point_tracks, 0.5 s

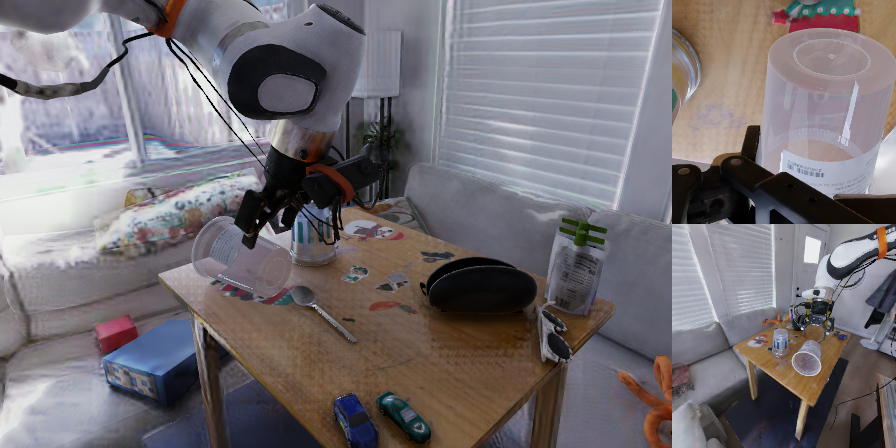R -109 19 707, -34 75 56, -55 33 -77, 89. Camera 392, -3 -92 -38
0: (288.5, 174.4, 0.639)
1: (289.2, 224.3, 0.749)
2: (243.8, 248.5, 0.665)

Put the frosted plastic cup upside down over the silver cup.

0: (281.2, 193.3, 0.658)
1: (283.3, 239.3, 0.767)
2: (238.1, 264.5, 0.684)
